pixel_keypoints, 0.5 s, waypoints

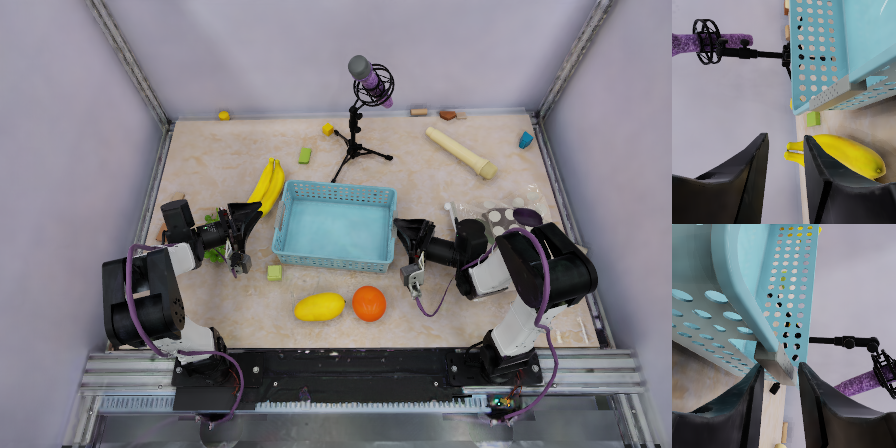R 151 10 995, -89 -24 38, -14 -65 -75, 25. L -188 -30 977, 92 -28 28, -2 67 74, 27. Camera 964, -3 -48 -87

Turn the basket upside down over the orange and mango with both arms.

R610525502562512497561499508 L372502499423489496421473502
